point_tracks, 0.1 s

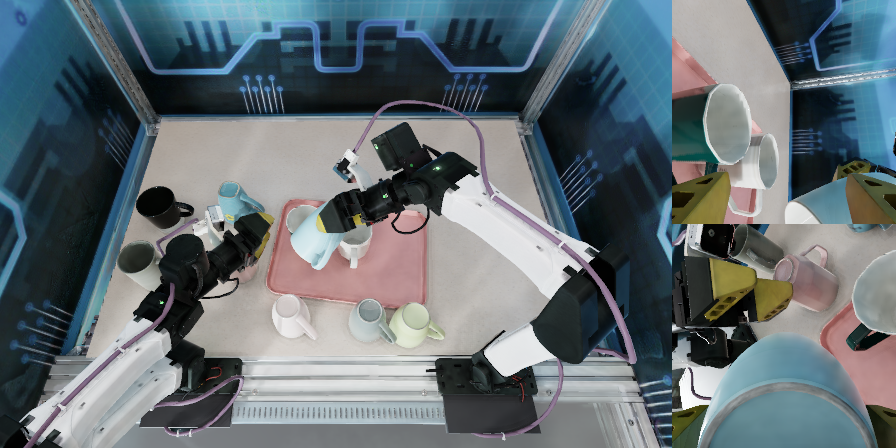R -6 -1 700, -80 37 48, 46 -13 88, 75. L -138 10 751, 63 -55 55, 28 -50 -82, 60. Camera 850, -1 -50 -87
0: (388.3, 197.4, 0.642)
1: (320.0, 226.7, 0.658)
2: (344.1, 220.2, 0.741)
10: (219.0, 265.1, 0.684)
11: (269.9, 218.5, 0.718)
12: (264.5, 238.3, 0.783)

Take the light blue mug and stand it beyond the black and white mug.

0: (392.7, 184.1, 0.645)
1: (322.1, 202.0, 0.644)
2: (335.1, 206.5, 0.713)
10: (215.6, 259.4, 0.664)
11: (263.9, 206.8, 0.665)
12: (267.7, 223.4, 0.740)
